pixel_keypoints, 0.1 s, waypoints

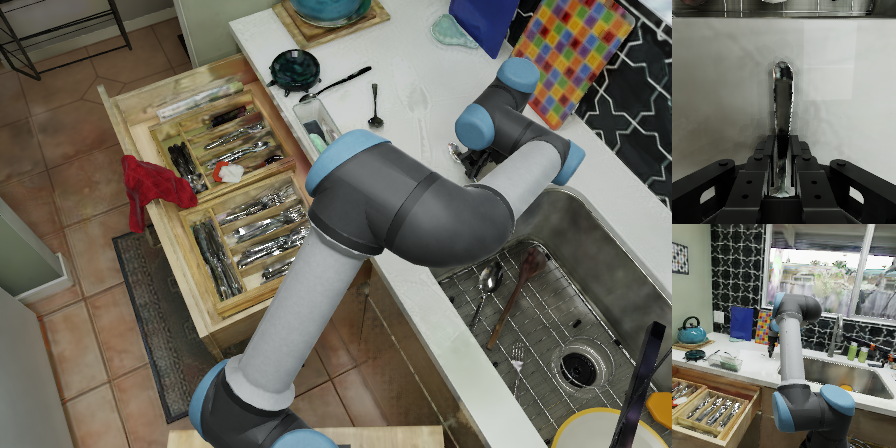R 316 -124 1265, -8 54 84, -89 34 -31, 10. Camera 1058, 0 -51 -86

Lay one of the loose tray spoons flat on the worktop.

R652368501643417502628425499
